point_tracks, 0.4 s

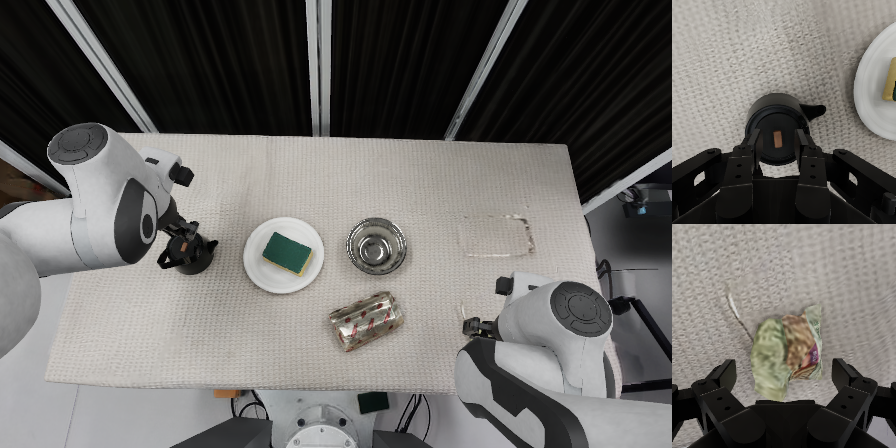R 316 227 766, 7 38 92, 97 19 -15, 85. L -313 16 771, -1 35 94, 95 30 -10, 30. Camera 849, 3 -36 -93
0: (517.9, 330.8, 0.655)
1: (468.8, 332.5, 0.774)
2: (523.5, 345.0, 0.758)
10: (152.7, 209.0, 0.659)
11: (190.1, 236.0, 0.769)
12: (167.4, 228.5, 0.774)

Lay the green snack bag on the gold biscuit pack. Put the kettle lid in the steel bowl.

0: (517.9, 330.8, 0.655)
1: (468.8, 332.5, 0.774)
2: (523.5, 344.9, 0.758)
10: (152.3, 215.4, 0.662)
11: (188.7, 241.9, 0.772)
12: (165.5, 234.8, 0.776)
